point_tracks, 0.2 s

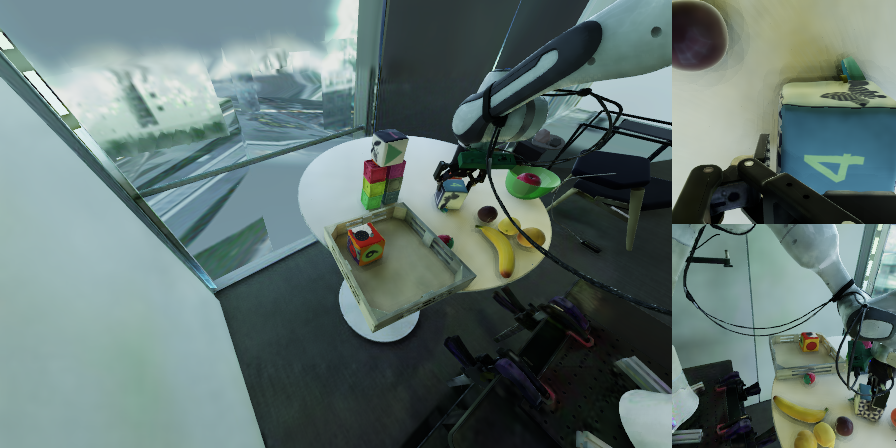R 401 -115 743, 1 70 72, -99 -7 9, 87. Camera 516, -1 -69 -72
0: (466.3, 159.3, 0.657)
1: (467.9, 191.7, 0.739)
2: (435.7, 190.1, 0.748)

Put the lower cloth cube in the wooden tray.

0: (466.3, 159.3, 0.657)
1: (461.9, 191.4, 0.741)
2: (441.6, 190.4, 0.746)
